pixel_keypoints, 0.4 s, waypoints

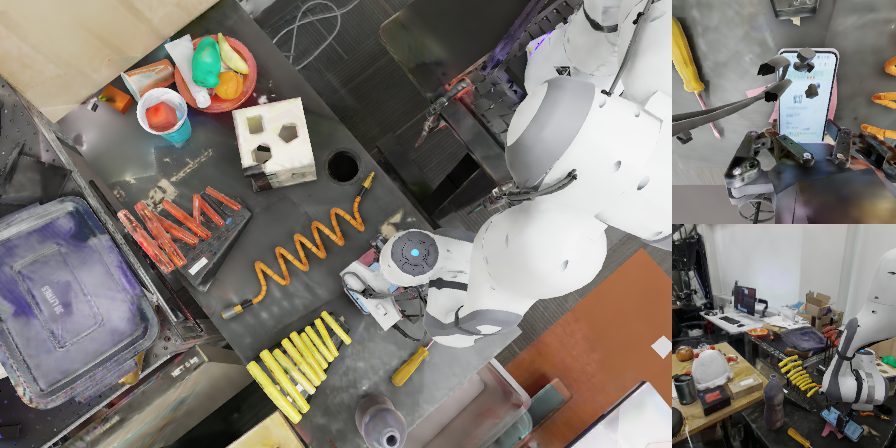R 120 97 1162, 0 16 99, -63 -77 12, 79. Camera 1186, 0 -16 -99

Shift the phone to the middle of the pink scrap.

R562561511567591511543547509
